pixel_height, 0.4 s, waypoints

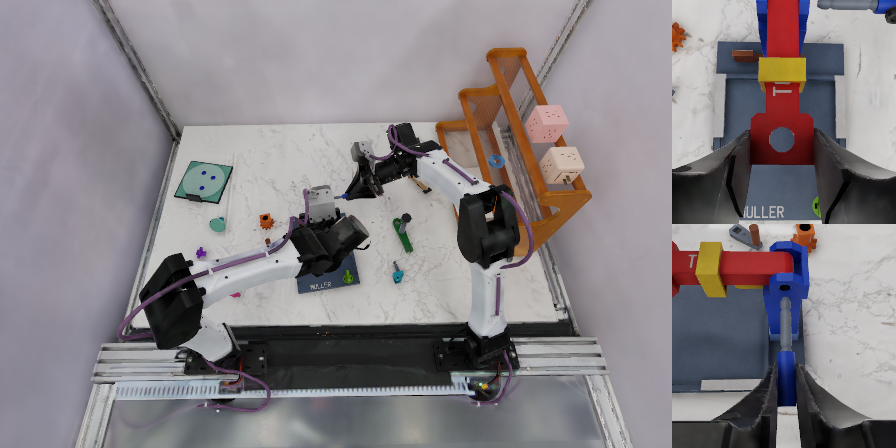R 27 807 559, -93 35 -15, -16 0 99, 12. L -45 805 441, -13 55 82, 98 -3 17, 41. Camera 953, -1 87 50, 100 1 0

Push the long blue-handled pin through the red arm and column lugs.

R350193145500500500488 L322231147500500500459
